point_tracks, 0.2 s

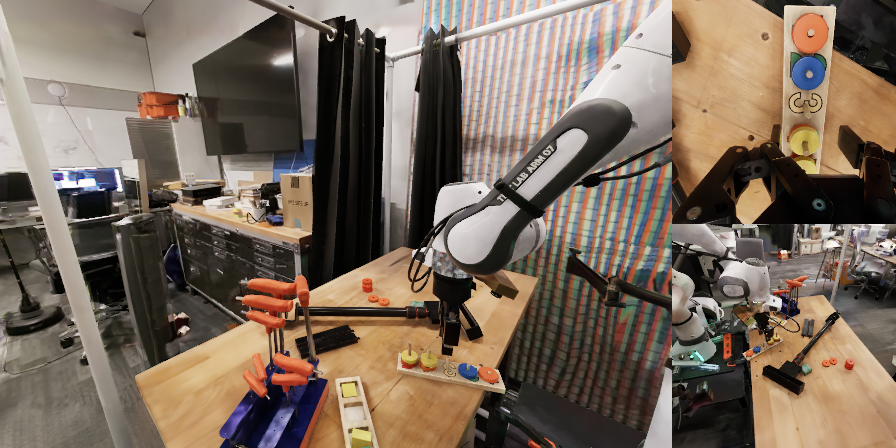R 238 256 589, 3 97 24, -28 24 -93, 52. Camera 474, -2 -97 -24
0: (450.0, 291.7, 0.560)
1: (444.3, 332.2, 0.622)
2: (447.7, 353.4, 0.555)

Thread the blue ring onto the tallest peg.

0: (464.6, 295.8, 0.551)
1: (457.5, 336.5, 0.613)
2: (462.5, 358.6, 0.547)
